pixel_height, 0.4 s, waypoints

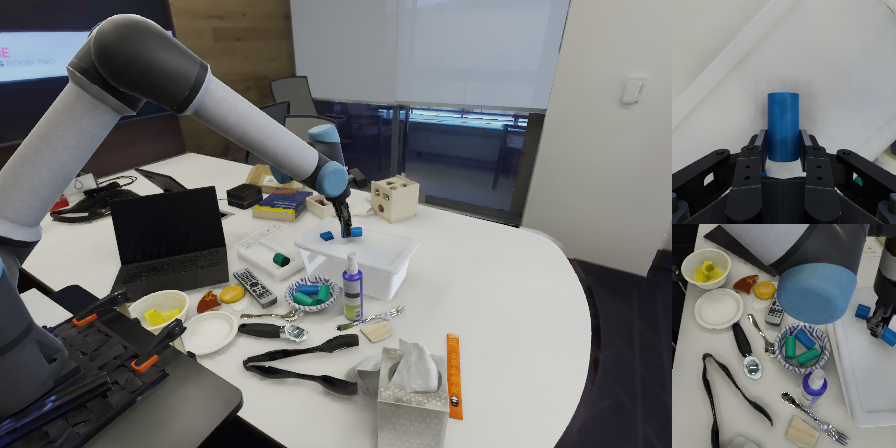R 9 492 921, 18 98 4, 22 0 -98, 27. Camera 653, -2 46 89, 100 4 0

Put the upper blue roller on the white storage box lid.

R346231156500500500473
